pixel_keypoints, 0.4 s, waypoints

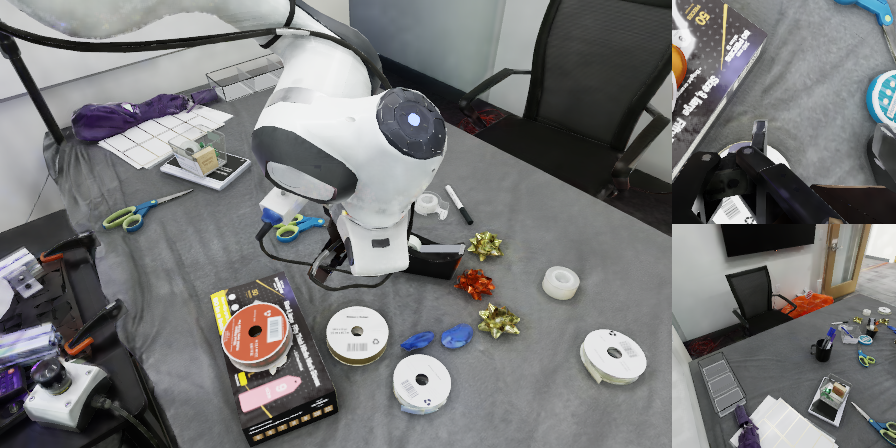R 2 47 691, -18 39 90, 58 -70 42, 78. Camera 629, -6 -74 -67

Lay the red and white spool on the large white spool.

R485565396455694341474596407
